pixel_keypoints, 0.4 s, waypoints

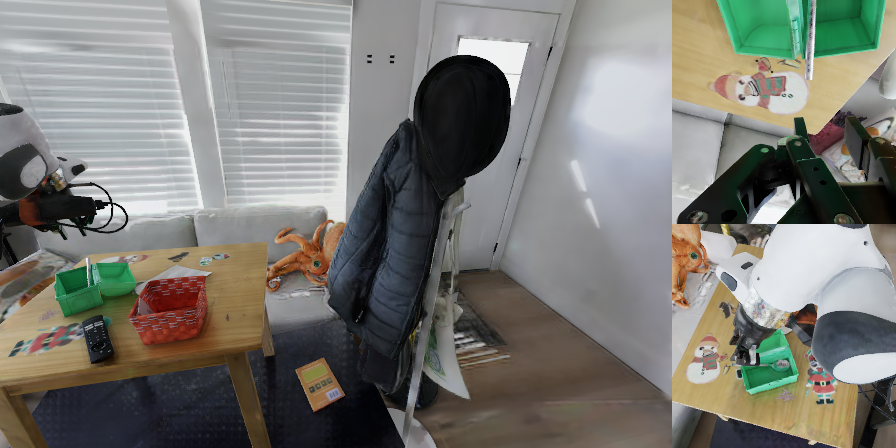R -695 23 717, -27 67 69, -82 22 -53, 33. Camera 478, 1 -92 -39

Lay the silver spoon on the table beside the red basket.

R236508568264546557243553566
